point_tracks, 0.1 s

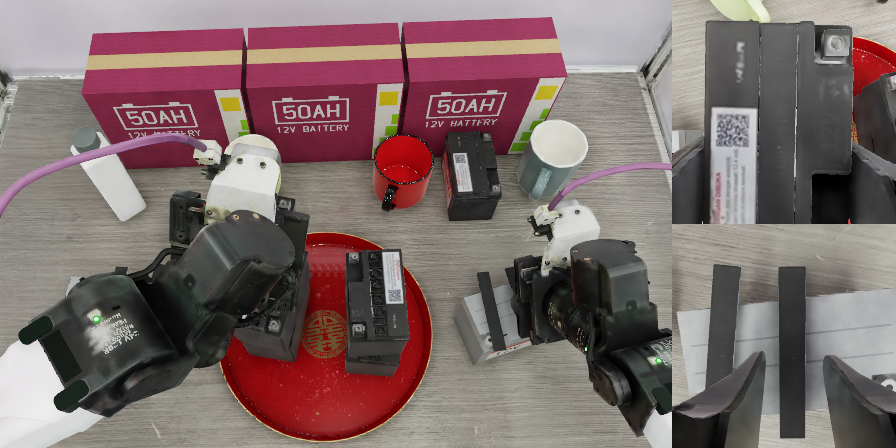R 247 94 772, -15 -29 95, 98 -20 9, 32. L -90 28 640, 12 -45 88, 98 18 -4, 71. Camera 858, -1 -45 -89
0: (580.9, 343.3, 0.659)
1: (511.6, 302.5, 0.770)
2: (550.6, 293.7, 0.775)
10: (216.9, 318.1, 0.534)
11: (292.9, 258.7, 0.638)
12: (208.2, 243.0, 0.642)

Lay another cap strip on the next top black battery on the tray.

0: (578.1, 341.2, 0.663)
1: (509.4, 303.2, 0.775)
2: (549.2, 294.3, 0.780)
10: (221.1, 316.1, 0.535)
11: (289.8, 254.6, 0.638)
12: (221.0, 242.4, 0.643)
